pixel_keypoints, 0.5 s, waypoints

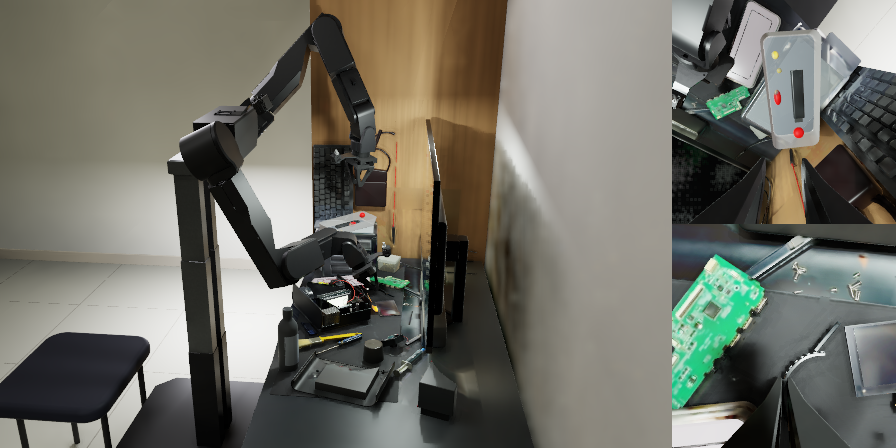R 124 196 1970, 52 80 29, 0 35 -94, 4. L 70 -135 2016, -8 91 40, -51 -38 77, 29. Camera 884, 0 -94 -34

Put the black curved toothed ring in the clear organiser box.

R520500473539535487542537492 L536343472528395477537404473
